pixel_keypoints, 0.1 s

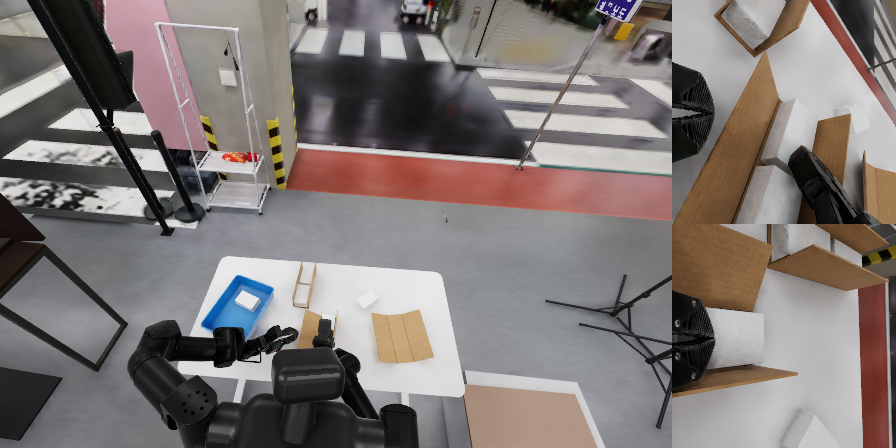R -41 469 1312, 7 -9 99, 99 12 -6, 0. L -177 482 1309, 62 4 78, 47 78 -41, 0. Camera 1330, 3 -68 -73

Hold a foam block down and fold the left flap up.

R488678500 L447673490469666490467659490
